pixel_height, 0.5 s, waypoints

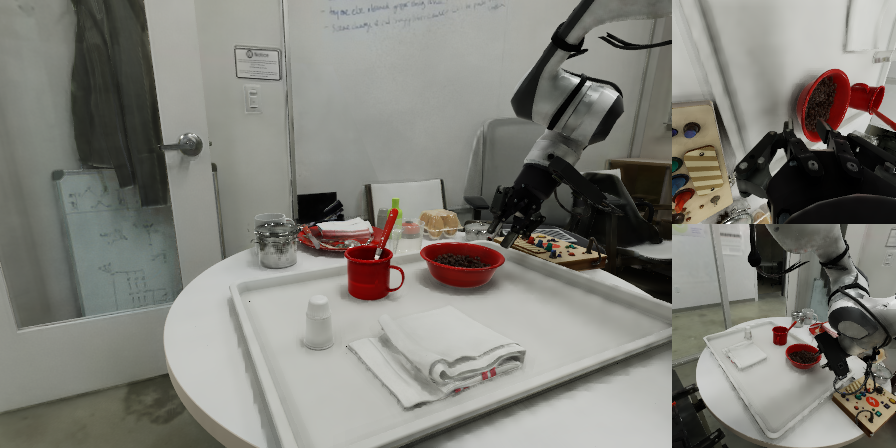R 341 226 736, -54 83 -16, -80 -56 -23, 40. Camera 311, 0 25 97, 100 1 0

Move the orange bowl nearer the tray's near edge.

R490256050501500498501
